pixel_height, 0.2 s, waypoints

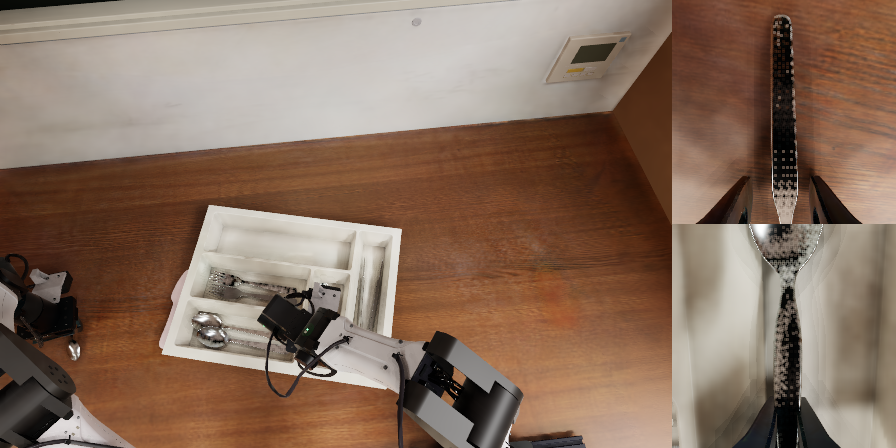R -55 897 200, -5 96 28, 98 10 -16, 10. L -564 904 216, -1 100 0, 97 1 24, 29. Camera 917, -2 89 45, 100 2 0

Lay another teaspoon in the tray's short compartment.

R317335018499499500496 L074331009499498499494
